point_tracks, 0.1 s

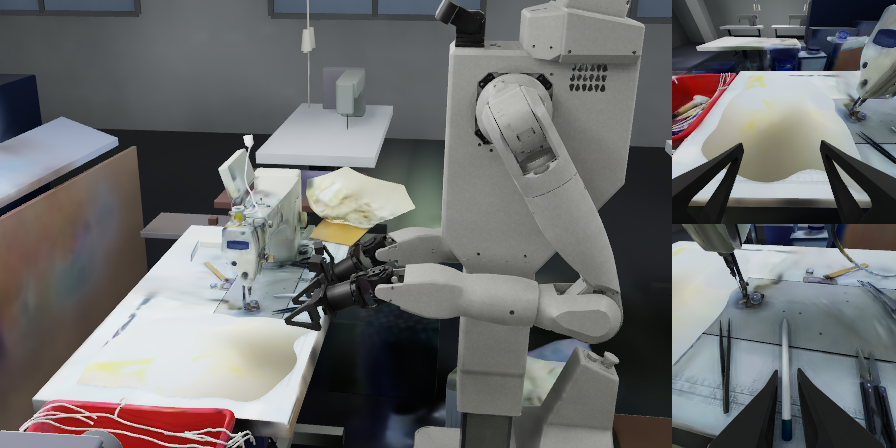R -69 179 2006, -84 52 16, -3 -34 94, 23. L -93 190 1675, -92 29 24, 14 -34 93, 89. Camera 869, 0 -94 -34
0: (348.4, 268.7, 1.987)
1: (309.9, 295.4, 1.986)
2: (310.0, 288.5, 2.026)
10: (344.5, 295.7, 1.645)
11: (298.4, 299.6, 1.726)
12: (289.0, 321.9, 1.624)

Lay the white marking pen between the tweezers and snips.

0: (348.5, 264.3, 1.983)
1: (309.8, 290.9, 1.982)
2: (309.9, 284.1, 2.022)
10: (344.3, 296.1, 1.643)
11: (298.1, 300.0, 1.723)
12: (288.7, 322.3, 1.622)
